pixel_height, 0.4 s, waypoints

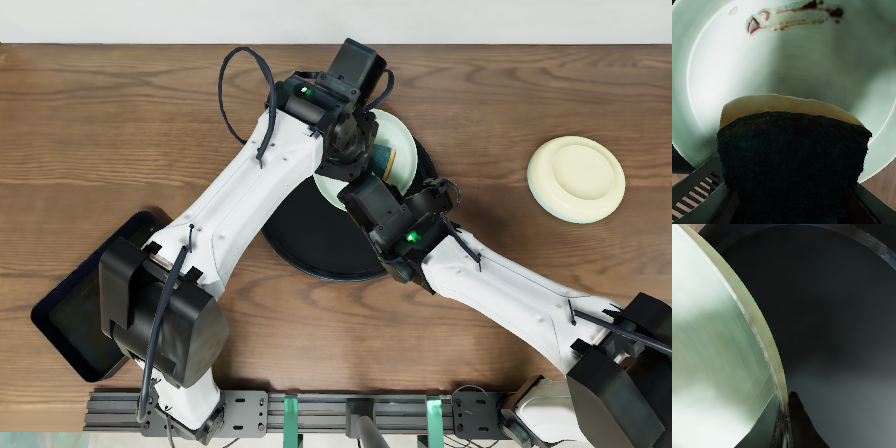R 85 688 271, 3 79 61, 49 52 -70, 4. L 33 608 325, 27 92 27, 27 -35 90, 40. Camera 787, 0 94 33, 100 0 0

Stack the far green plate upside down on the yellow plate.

R394206106504504499496 L361152185502500500489
